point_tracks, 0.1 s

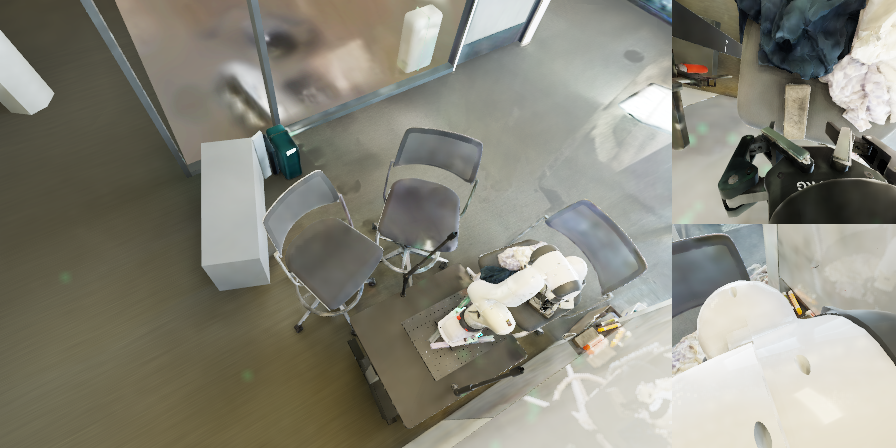R 1145 437 1966, 5 54 84, 75 -57 32, 88. Camera 1980, 0 -49 -87
0: (556.1, 296.0, 1.865)
1: (540.2, 310.6, 1.948)
2: (551.4, 297.9, 1.983)

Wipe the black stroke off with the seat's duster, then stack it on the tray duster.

0: (555.0, 296.8, 1.876)
1: (539.3, 311.2, 1.959)
2: (550.4, 298.6, 1.994)
